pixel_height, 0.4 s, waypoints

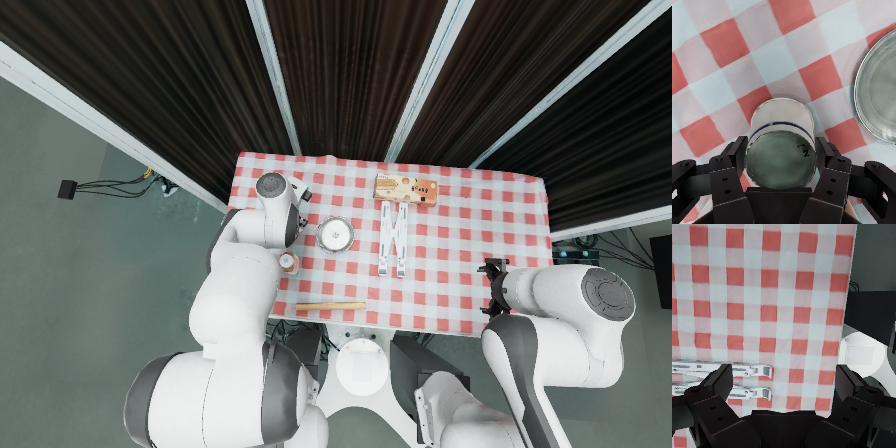R 371 718 -6, 0 100 1, -3 1 -100, 85. L -143 942 225, 0 100 -1, 85 -1 -53, 55. Camera 1025, 1 98 22, 100 -1 0

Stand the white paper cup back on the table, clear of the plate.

L292220076500500500500
